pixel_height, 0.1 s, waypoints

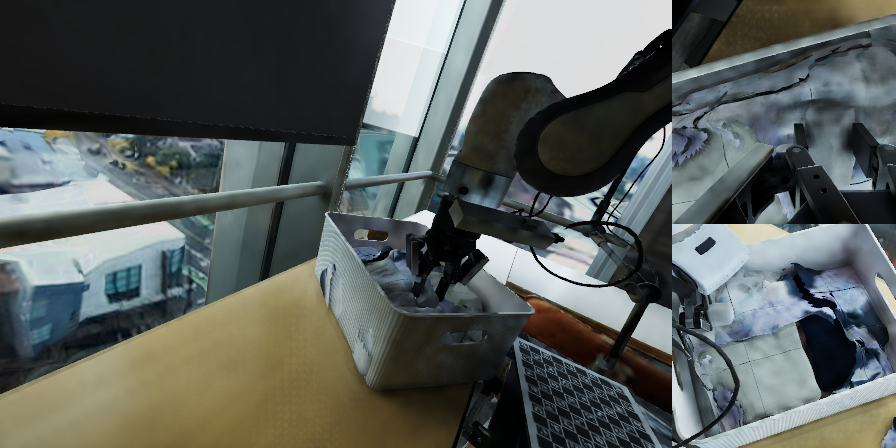R 228 256 473, -2 100 -1, -100 -2 -9, 38. Camera 408, 9 35 93, 97 -25 0

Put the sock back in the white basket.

R429297140502503498532
